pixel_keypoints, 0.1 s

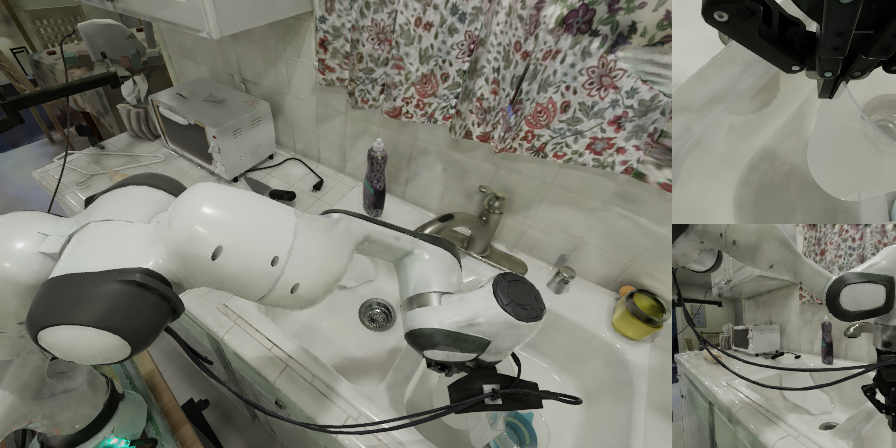R 233 301 689, 1 61 79, 100 -4 2, 4. Camera 687, 0 -71 -70

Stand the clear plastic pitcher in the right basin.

R626691501606714505614713505
